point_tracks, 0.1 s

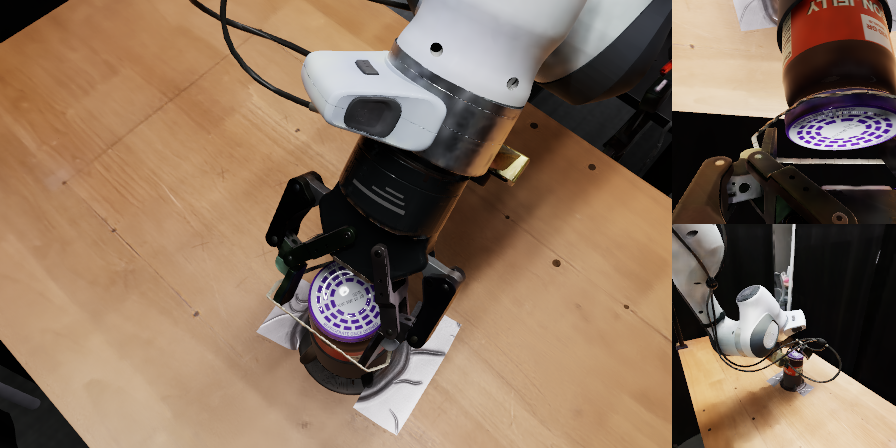R -10 80 484, -40 80 45, 80 54 -26, 77. Camera 597, 0 -46 -89
0: (391.2, 201.2, 0.430)
1: (274.8, 292.2, 0.497)
2: (374.6, 366.4, 0.471)

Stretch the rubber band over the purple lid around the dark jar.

0: (379.6, 216.9, 0.420)
1: (263.1, 306.2, 0.488)
2: (361.8, 384.7, 0.460)
